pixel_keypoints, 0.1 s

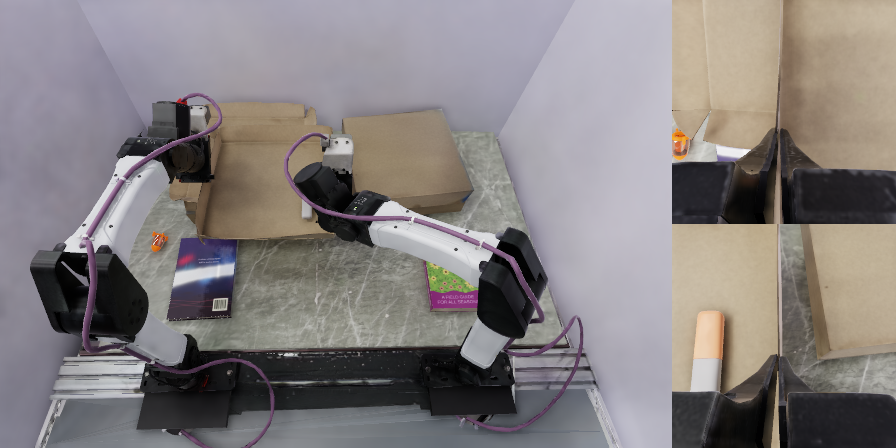R -5 -87 803, 0 -57 82, 100 -1 0, 2. L -303 -114 825, -3 -15 99, 100 -1 3, 2. Camera 858, 2 -52 -86

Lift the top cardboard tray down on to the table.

R510507474506459476513460476 L355445462375440467369440466
